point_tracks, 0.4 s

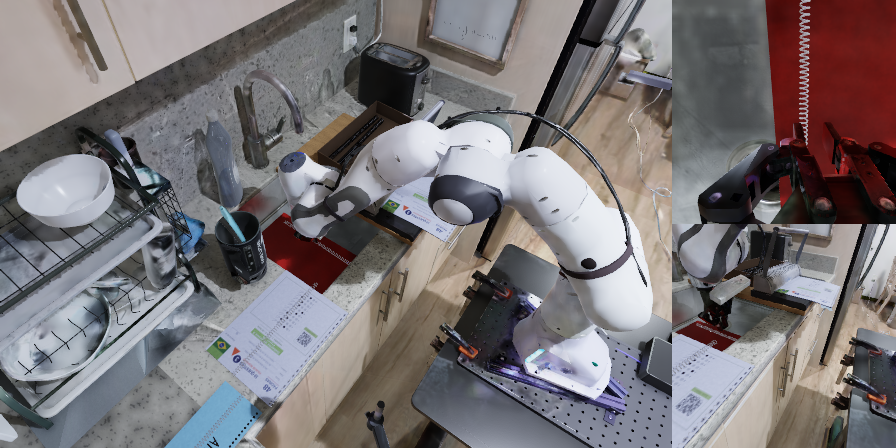R -59 37 1285, 14 54 83, -63 69 -35, 24. Camera 1074, 0 -64 -77
0: (309.5, 214.0, 1.186)
1: (321.4, 230.9, 1.293)
2: (312.3, 240.9, 1.278)

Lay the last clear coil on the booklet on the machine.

0: (307.4, 213.8, 1.186)
1: (319.0, 229.2, 1.296)
2: (310.4, 239.3, 1.281)
